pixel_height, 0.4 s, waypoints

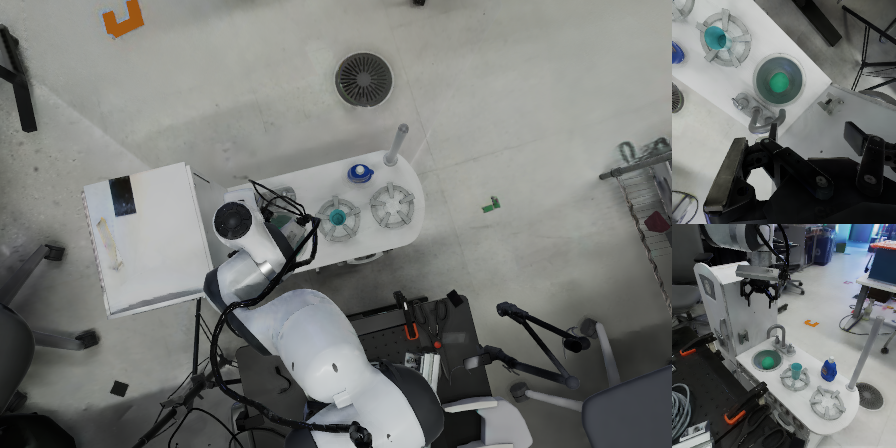R -203 1209 49, -4 100 -6, -55 -7 -83, 81. Camera 1503, -1 100 7, 100 1 0

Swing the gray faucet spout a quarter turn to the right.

R256225250495522501501
